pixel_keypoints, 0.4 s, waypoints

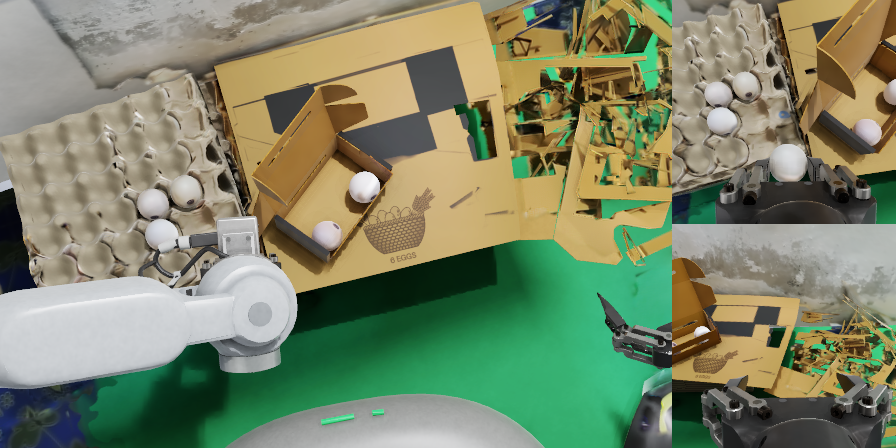R 347 65 1017, -30 -57 76, 93 -36 10, 97. L -122 50 1120, -13 -9 99, 99 -9 12, 39. Camera 1382, 0 -25 -97

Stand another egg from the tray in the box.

L478547514471526512437555508
